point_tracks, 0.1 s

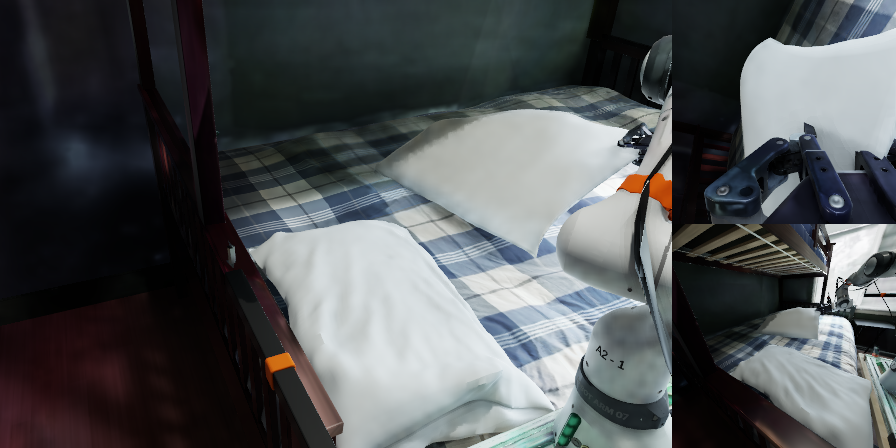R 708 -192 1456, -51 -13 85, 52 74 42, 20. Camera 856, 0 -87 -50
0: (665.8, 148.4, 1.354)
1: (615.8, 141.2, 1.448)
2: (620.7, 153.8, 1.465)

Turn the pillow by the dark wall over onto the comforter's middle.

0: (678.8, 156.1, 1.367)
1: (633.1, 148.8, 1.470)
2: (635.3, 155.5, 1.478)
